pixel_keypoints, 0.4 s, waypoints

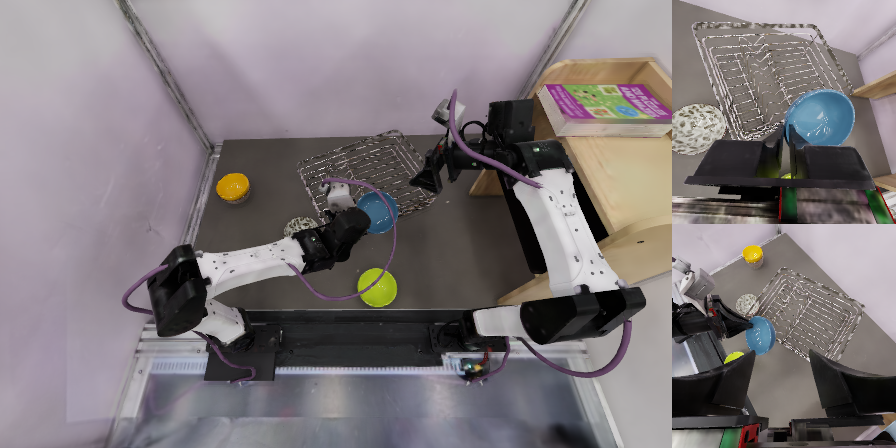R 200 -131 666, -73 -15 66, 55 -70 45, 85. L 54 -26 775, 20 -60 77, 93 -12 -34, 6. Camera 854, -4 -49 -87

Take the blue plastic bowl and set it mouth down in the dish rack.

R623397530564425496574391511 L495499495513445455506445455
